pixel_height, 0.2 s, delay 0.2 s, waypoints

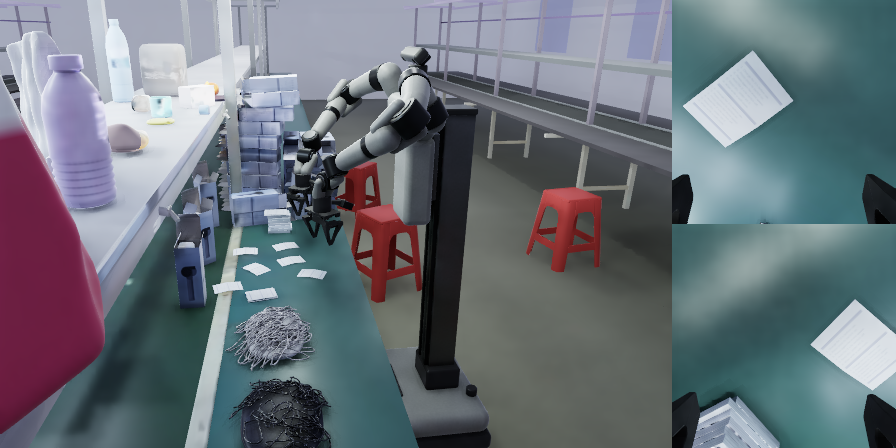R -115 606 1818, 1 100 1, -47 1 -88, 78. L -41 598 1519, 0 100 0, 63 0 -78, 78. Base. Camera 733, 0 34 94, 100 0 0

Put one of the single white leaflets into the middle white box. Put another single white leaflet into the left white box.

R301215109500469500499 L323243114500533499501 B499501500
